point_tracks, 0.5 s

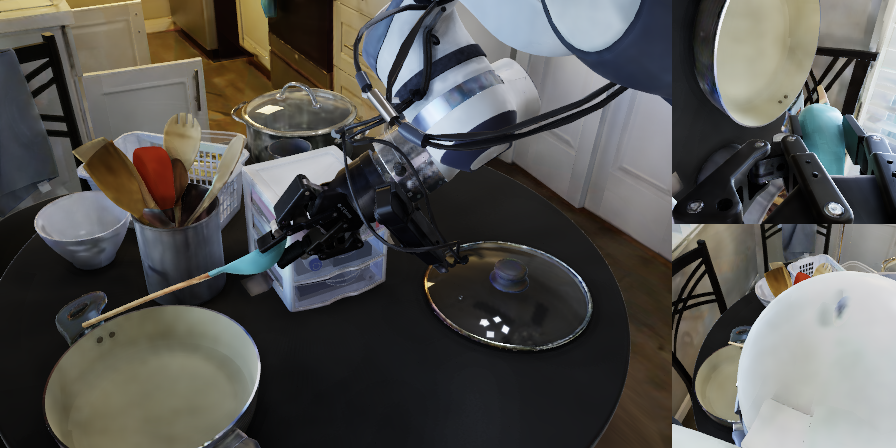R -73 32 787, -81 54 21, -51 -50 -70, 37. Camera 702, 0 -83 -56
0: (357.0, 195.9, 0.762)
1: (289.3, 261.0, 0.807)
2: (262.3, 238.9, 0.767)

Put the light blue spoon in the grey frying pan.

0: (366.1, 278.7, 0.808)
1: (290.1, 333.4, 0.823)
2: (283.1, 327.8, 0.807)
